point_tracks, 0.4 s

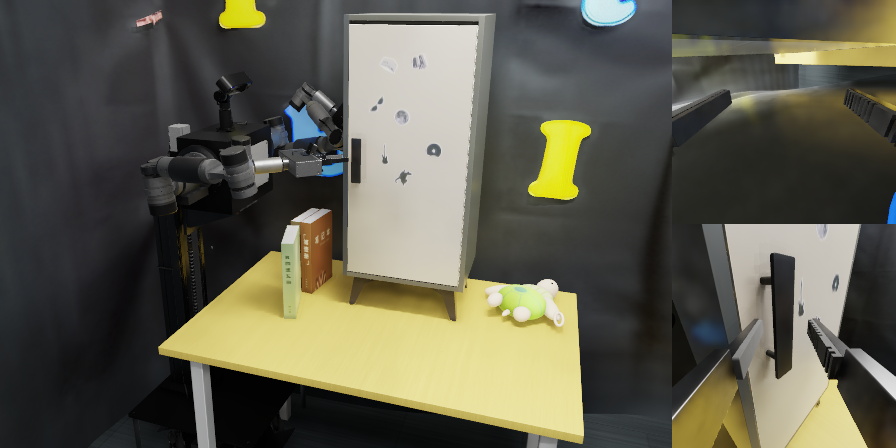R 17 -198 1815, 92 -13 36, 39 32 -87, 38. L 129 -294 2210, 74 67 -2, -57 65 49, 92. Camera 974, 0 -94 -34
0: (304.1, 162.0, 1.771)
1: (337.8, 156.1, 1.839)
2: (345.3, 160.4, 1.790)
10: (346.7, 122.2, 2.213)
11: (361.9, 154.7, 2.238)
12: (380.3, 132.8, 2.183)

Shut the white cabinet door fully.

0: (300.5, 157.3, 1.760)
1: (334.7, 151.7, 1.828)
2: (342.0, 155.8, 1.779)
